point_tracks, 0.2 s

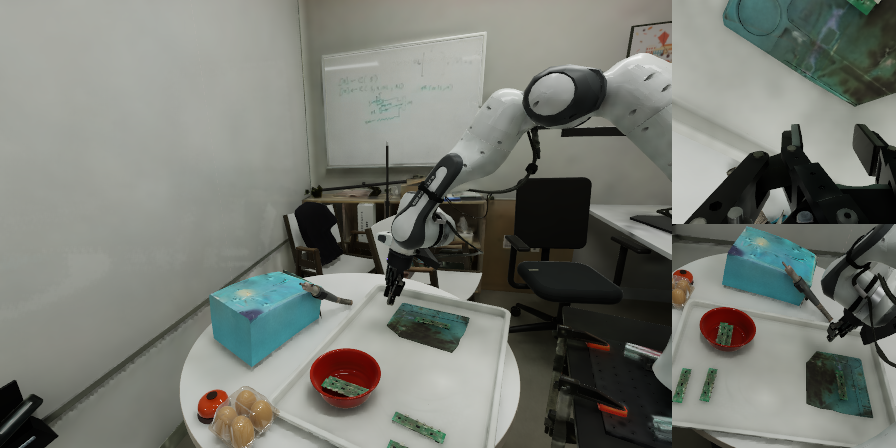R 166 231 1023, -20 93 30, 5 32 -95, 45. Camera 590, -5 -96 -27
0: (398.5, 263.3, 0.986)
1: (386.7, 292.1, 1.053)
2: (390.9, 303.1, 0.992)

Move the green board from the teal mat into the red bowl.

0: (410.6, 265.0, 0.969)
1: (403.0, 294.8, 1.037)
2: (404.0, 305.5, 0.976)
